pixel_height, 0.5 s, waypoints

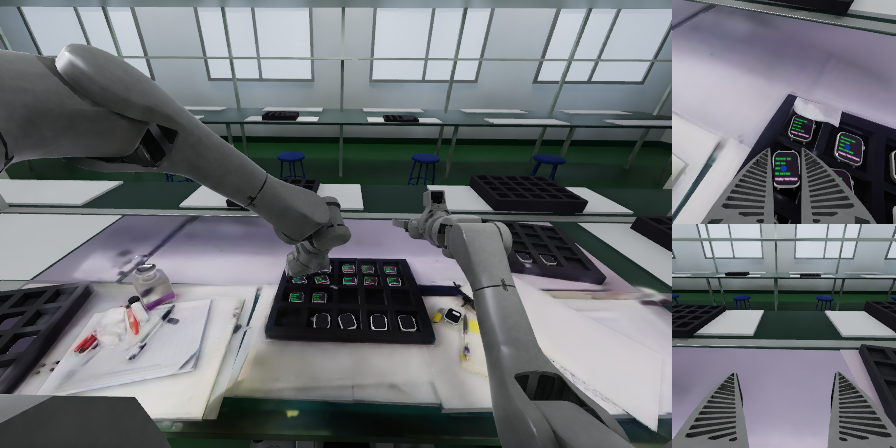R 254 435 755, 1 43 90, 100 -1 0, 119. L -106 527 604, -27 82 50, 91 5 40, 36. Base. Camera 553, 0 51 86, 100 -1 0

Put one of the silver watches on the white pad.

R414222118 L299276022499500500494 B500500500
